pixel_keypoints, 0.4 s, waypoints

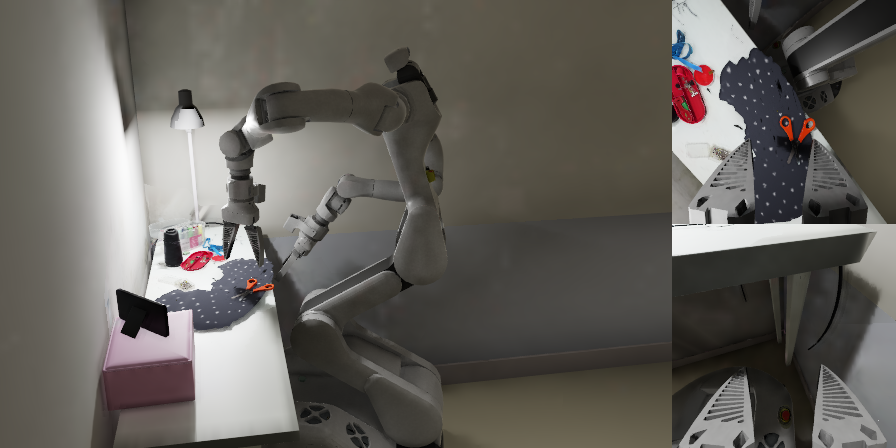R -192 167 2341, -57 74 35, 13 -34 93, 119. L -259 97 1850, -1 94 34, 89 17 -43, 102. Base. Camera 820, 0 -94 -34

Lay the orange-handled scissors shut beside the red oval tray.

R465533500442581502450559498 L422512509441579505406563512
